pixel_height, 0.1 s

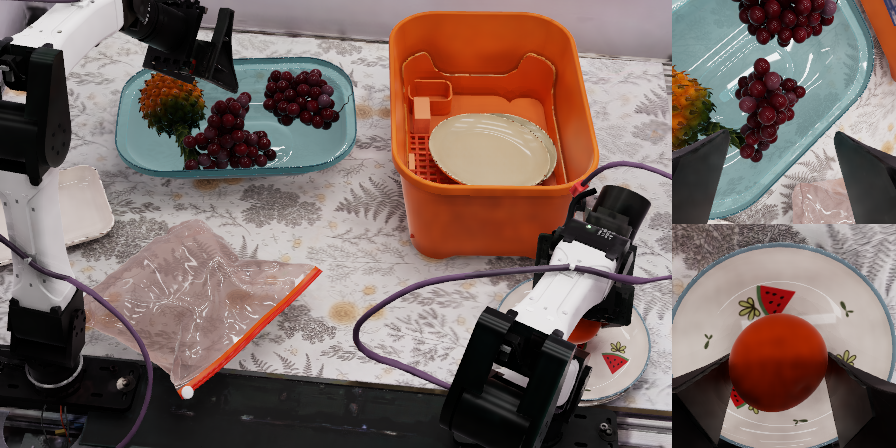R 313 1091 824, 10 85 52, 98 -1 -18, 74. L -178 962 1147, 59 70 39, 75 -32 -57, 87. Camera 1145, 0 74 67, 100 0 0

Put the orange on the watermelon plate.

R574311054500500500514 L212077183500500500501
